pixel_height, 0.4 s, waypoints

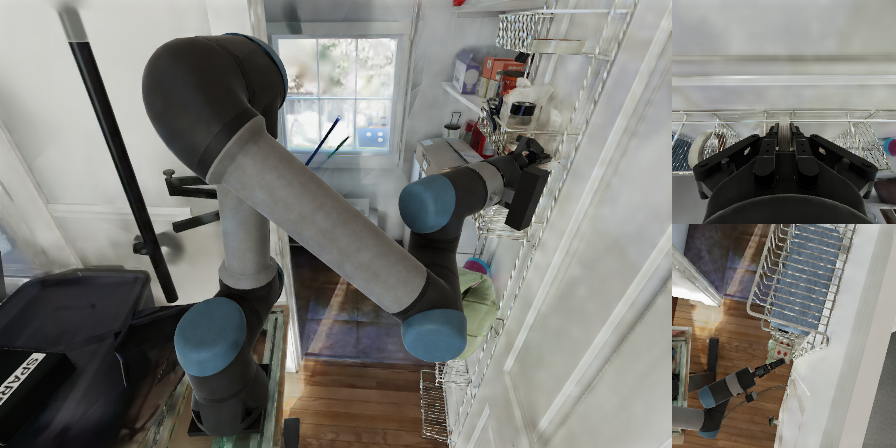R 367 216 535, 86 0 52, 0 100 0, 17. Camera 667, 0 54 84, 100 0 0

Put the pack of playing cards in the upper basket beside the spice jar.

R536164448500500500483
